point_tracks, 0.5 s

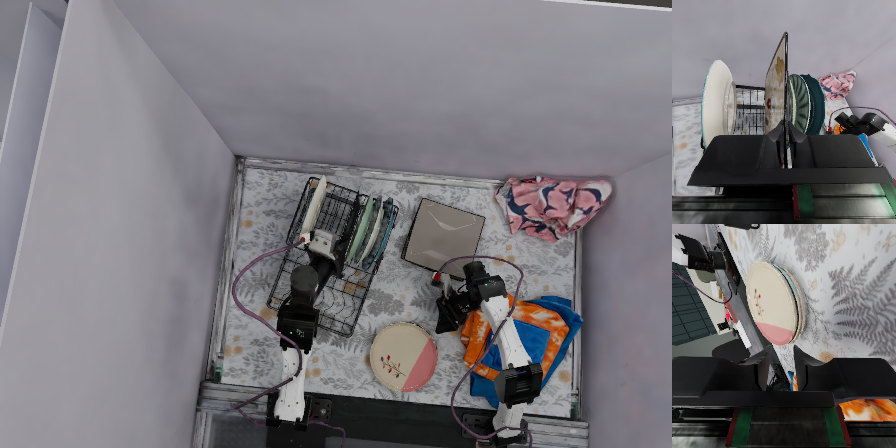R 310 304 1404, -69 44 57, 46 -35 82, 33. L 18 44 1131, 48 -76 45, 87 32 -38, 5. Camera 1533, 0 -15 -99
0: (474.0, 312.3, 1.335)
1: (437.0, 330.2, 1.382)
2: (441.9, 320.8, 1.425)
10: (319.1, 282.5, 1.078)
11: (348.2, 243.9, 1.127)
12: (339.1, 240.3, 1.136)

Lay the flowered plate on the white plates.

0: (474.1, 312.7, 1.332)
1: (437.0, 330.6, 1.379)
2: (441.8, 321.3, 1.423)
10: (316.1, 289.8, 1.036)
11: (346.1, 246.9, 1.073)
12: (338.6, 243.7, 1.080)
